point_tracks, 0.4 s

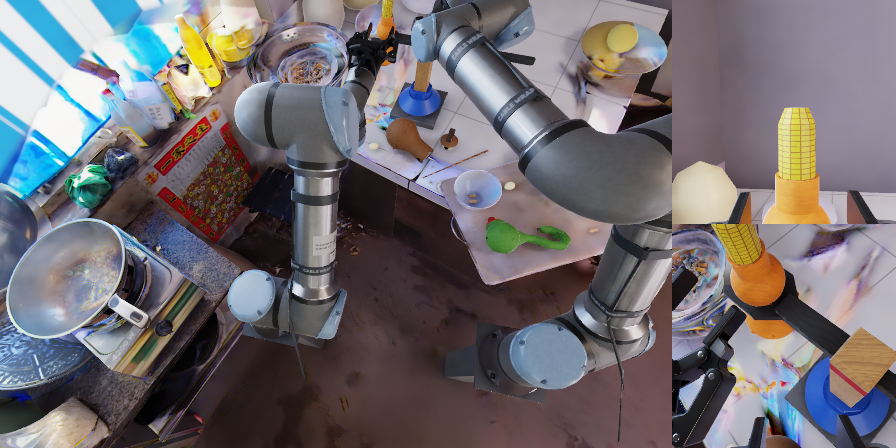R 234 -487 895, -20 1 98, 94 -27 20, 46. L 127 -547 954, 35 -90 26, 93 30 -21, 60. Camera 973, -11 -41 -91
0: (448.9, 10.1, 0.778)
1: (413.6, 40.8, 0.889)
2: (436.1, 36.6, 0.902)
10: (367.6, 62.4, 0.923)
11: (395.3, 31.5, 0.945)
12: (367.8, 26.4, 0.962)

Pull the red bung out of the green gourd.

0: (448.8, 10.1, 0.778)
1: (413.6, 40.8, 0.889)
2: (436.0, 36.6, 0.902)
10: (366.2, 62.9, 0.916)
11: (394.1, 31.6, 0.938)
12: (366.5, 26.5, 0.955)
